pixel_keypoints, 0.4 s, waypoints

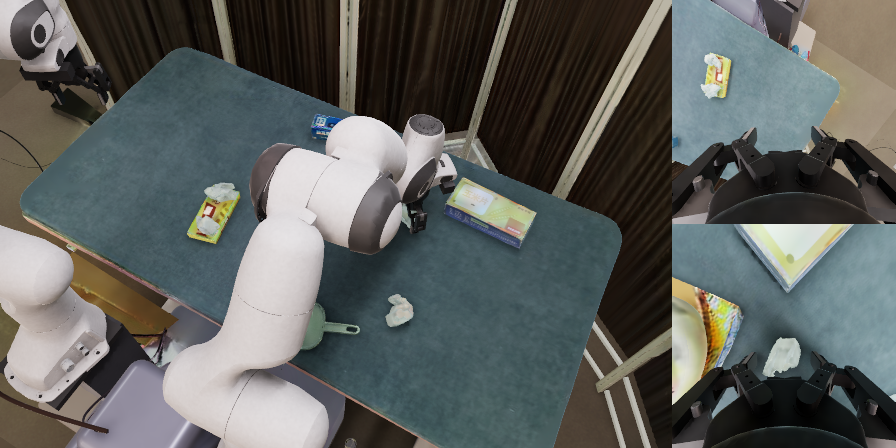R 179 -20 1391, 0 54 84, 26 81 -52, 83. L -555 -271 1231, -1 53 85, -100 -1 -1, 84. Camera 1179, 1 -54 -84

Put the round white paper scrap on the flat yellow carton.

R577446498569480485573496511 L228252500225316500274316500
